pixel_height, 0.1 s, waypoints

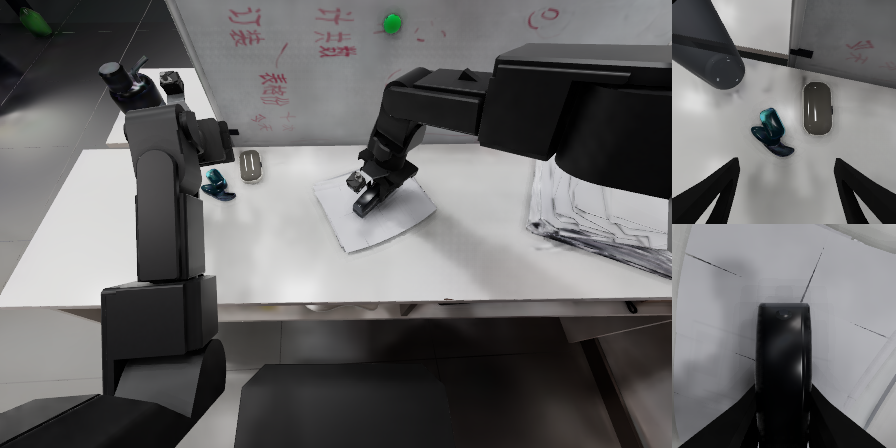R 89 519 374, -12 99 -12, -69 0 72, 29. L -241 410 385, -12 82 55, 97 -1 23, 74. Base. Camera 557, 0 87 50, 100 0 0

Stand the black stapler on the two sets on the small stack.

R377193038500500500526 L205153147499501500499
